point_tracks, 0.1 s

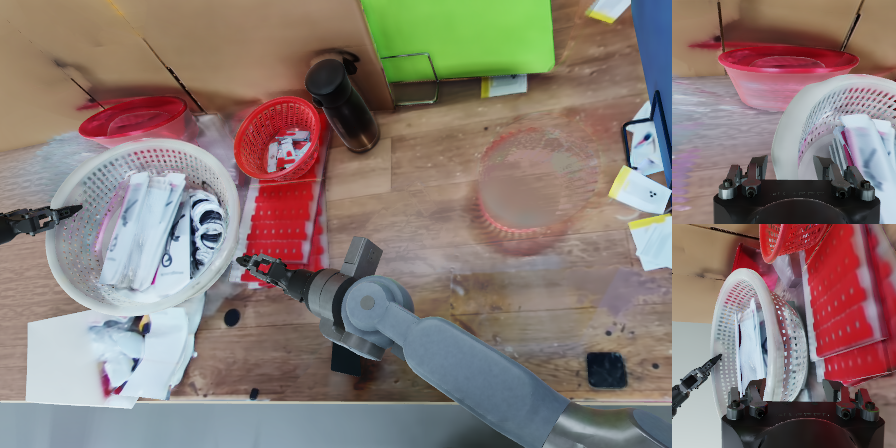R -141 75 946, -68 -14 72, 60 46 65, 62. L -512 -31 1067, 48 -30 82, 87 2 -50, 51. Camera 859, -37 -40 -84
0: (297.3, 283.0, 0.859)
1: (235.5, 257.7, 0.919)
2: (269.5, 277.6, 0.973)
10: (8.3, 227.2, 0.969)
11: (80.5, 208.0, 1.050)
12: (57.3, 208.0, 1.085)

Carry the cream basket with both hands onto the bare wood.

0: (297.2, 283.1, 0.859)
1: (235.6, 257.8, 0.919)
2: (269.3, 277.5, 0.973)
10: (11.9, 228.0, 0.975)
11: (83.7, 209.1, 1.056)
12: (60.0, 209.0, 1.092)
